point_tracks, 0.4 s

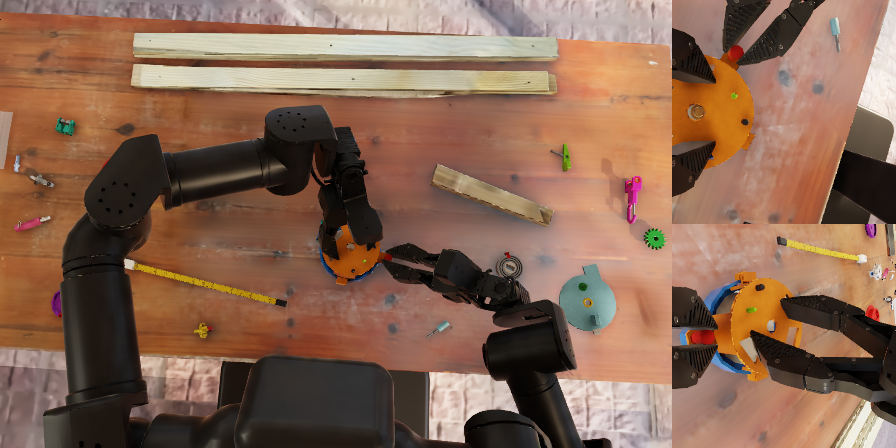R 110 69 1076, -70 -16 69, 40 -89 20, 14. L 30 46 1064, 11 56 82, -96 28 -7, 56. Camera 1122, 0 -23 -97
0: (444.0, 273.4, 0.993)
1: (389.2, 267.5, 1.073)
2: (395.8, 251.6, 1.079)
10: (345.6, 211.5, 0.965)
11: (332.5, 253.4, 1.061)
12: (370.1, 242.2, 1.066)

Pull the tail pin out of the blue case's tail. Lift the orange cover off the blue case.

0: (445.0, 272.9, 0.984)
1: (391.1, 263.6, 1.066)
2: (395.0, 254.3, 1.070)
10: (346.2, 211.7, 0.966)
11: (343.0, 250.5, 1.063)
12: (360.6, 245.3, 1.066)
